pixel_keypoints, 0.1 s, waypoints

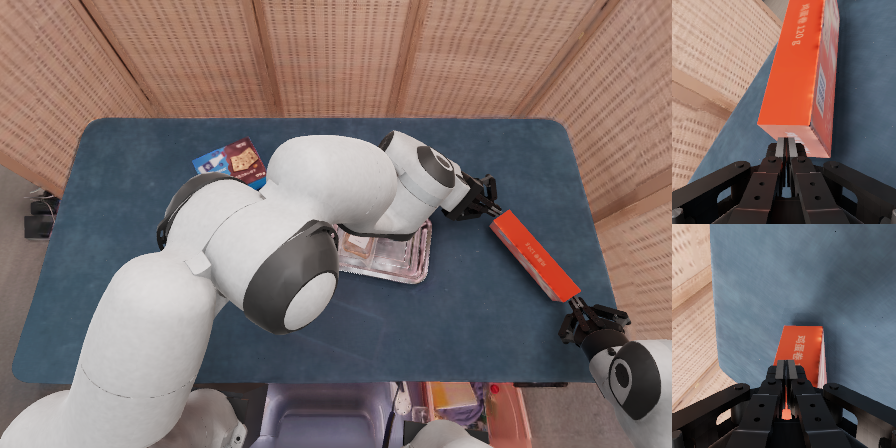R 514 173 753, 16 -46 87, -80 46 39, 1. L 370 -34 835, 84 37 39, -52 74 43, 1. Camera 839, 1 -36 -93

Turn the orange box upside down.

R758695504735627503727631500 L613457499648491496652484499
